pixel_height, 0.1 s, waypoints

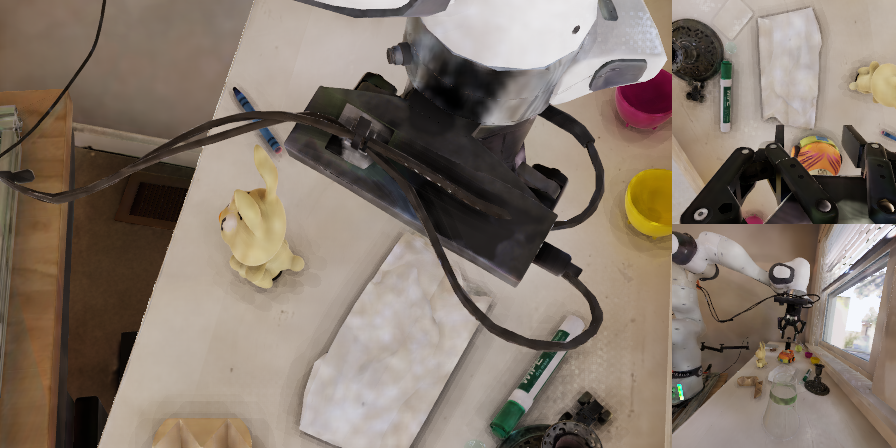R 64 553 335, -7 100 4, -85 -8 52, 57. Camera 720, 0 86 51, 100 0 0

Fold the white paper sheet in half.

R429212168500500499499
